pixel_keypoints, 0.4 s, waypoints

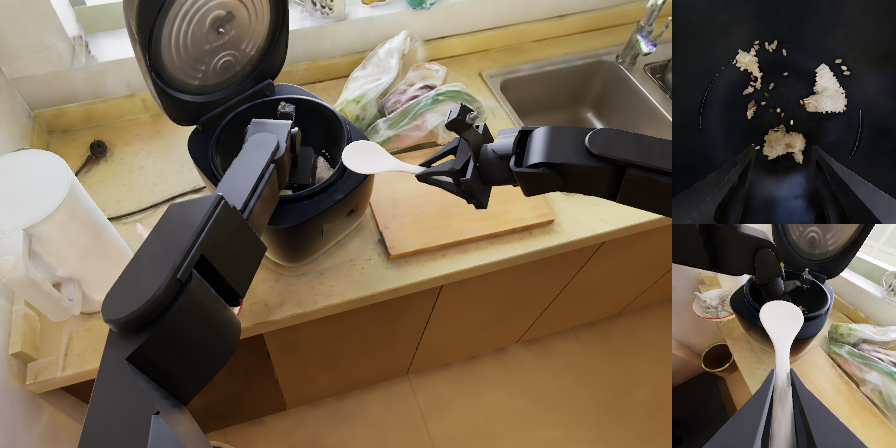R 130 -75 702, -78 3 63, 33 -83 45, 16. L -87 -70 861, 3 30 95, 100 6 -5, 64. Camera 773, 0 -56 -83

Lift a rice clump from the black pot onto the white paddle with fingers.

R671410500588431505591415495 L444420535
